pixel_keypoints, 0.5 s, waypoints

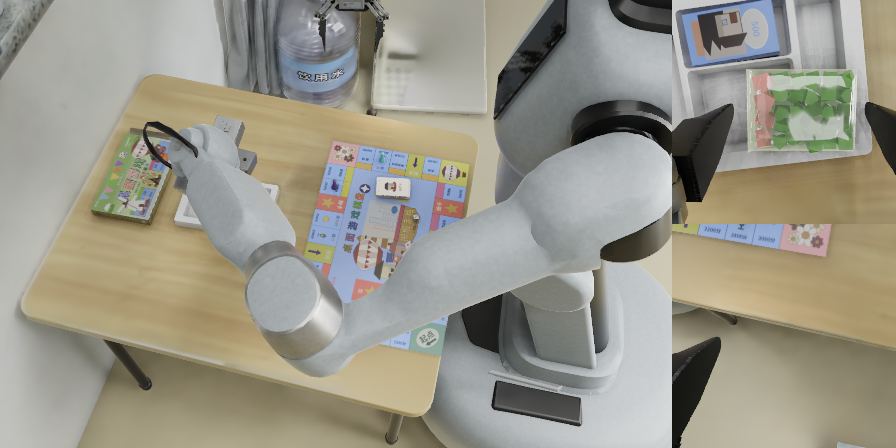R 29 -341 1324, -2 88 48, -100 -4 3, 98. L -169 -27 1260, 9 24 97, 96 25 -15, 77. Camera 1101, -1 -52 -86

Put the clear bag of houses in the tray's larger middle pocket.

R516149500544244499485241500 L395453501429486503394472500
